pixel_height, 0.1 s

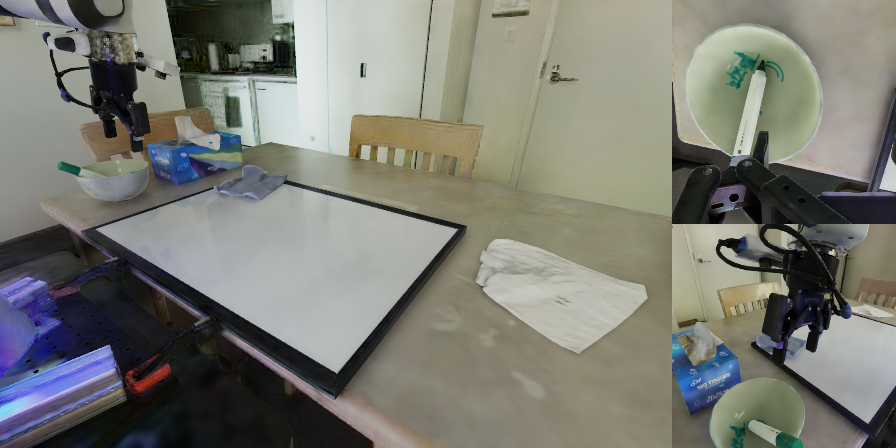R -449 164 715, -19 98 11, 84 22 -50, 88. Camera 304, 0 44 90, 100 0 0

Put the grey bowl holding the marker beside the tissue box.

done
